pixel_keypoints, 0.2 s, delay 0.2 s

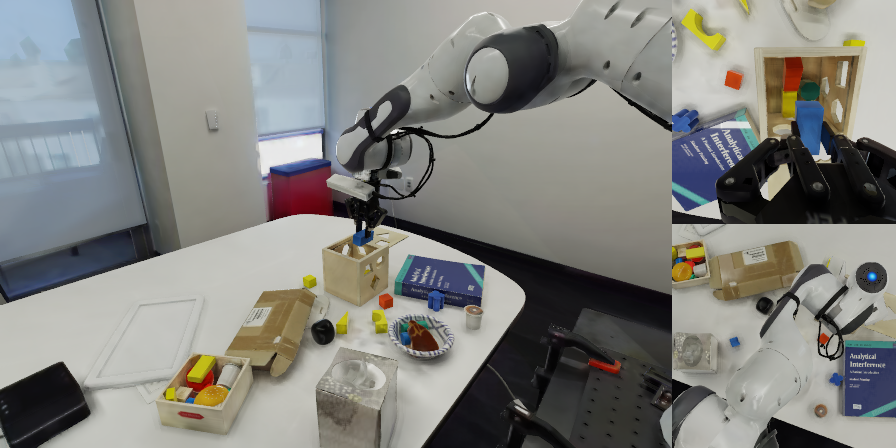R 79 23 1066, -4 90 43, -73 -32 60, 29. Camera 597, -3 -93 -36

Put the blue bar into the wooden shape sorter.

R529454500529514508524511492
